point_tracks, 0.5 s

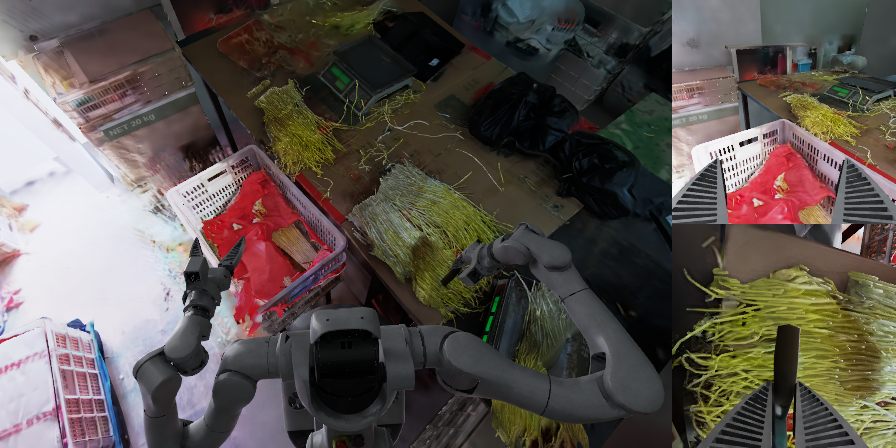R 401 149 1145, -12 30 95, -70 -70 13, 20. L -325 47 984, -4 -66 75, 100 -5 1, 119. Camera 1179, -1 -46 -89
0: (476.8, 262.3, 1.031)
1: (463.2, 273.9, 1.142)
2: (453.9, 265.1, 1.148)
10: (210.4, 273.5, 0.893)
11: (245.1, 239.6, 0.984)
12: (195.6, 241.9, 0.983)

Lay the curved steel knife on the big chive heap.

0: (472.2, 253.2, 1.046)
1: (457.2, 263.8, 1.158)
2: (449.9, 256.6, 1.162)
